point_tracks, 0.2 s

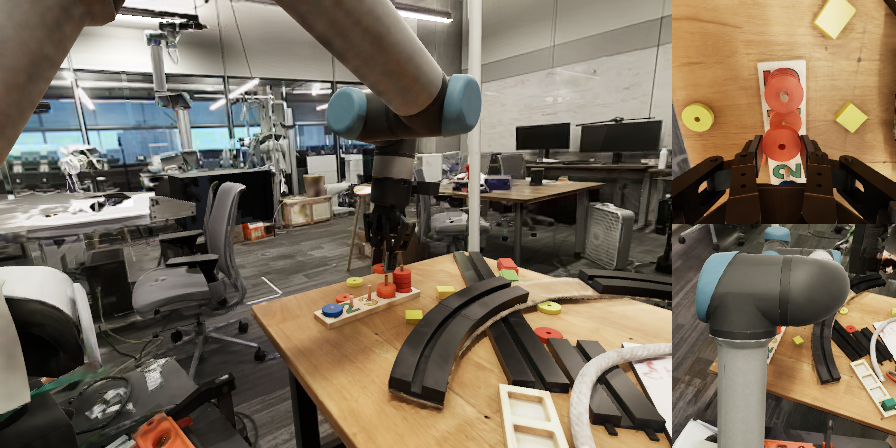R 91 69 673, -9 99 12, 48 15 -86, 33. Camera 302, -5 -97 -22
0: (390.1, 197.6, 0.659)
1: (375.3, 256.8, 0.696)
2: (391.9, 263.4, 0.650)

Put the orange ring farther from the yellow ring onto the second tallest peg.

0: (395.5, 199.2, 0.659)
1: (380.6, 259.3, 0.687)
2: (393.3, 264.0, 0.656)
